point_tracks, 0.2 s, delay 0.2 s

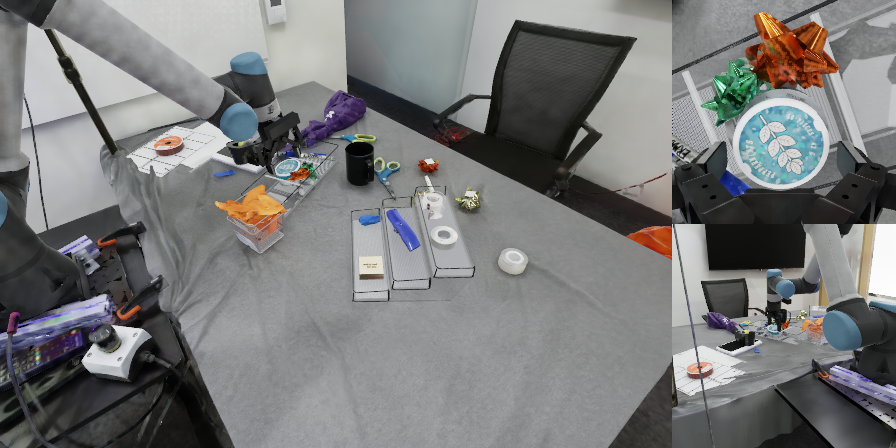R -145 -173 1014, 21 70 69, -73 58 -36, 85. Camera 611, -6 -74 -67
0: (271.6, 127.0, 0.931)
1: (299.6, 154.7, 1.033)
2: (271.0, 173.5, 0.995)

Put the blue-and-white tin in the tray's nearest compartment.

0: (272.8, 129.8, 0.937)
1: (300.5, 157.1, 1.039)
2: (272.1, 175.9, 1.000)
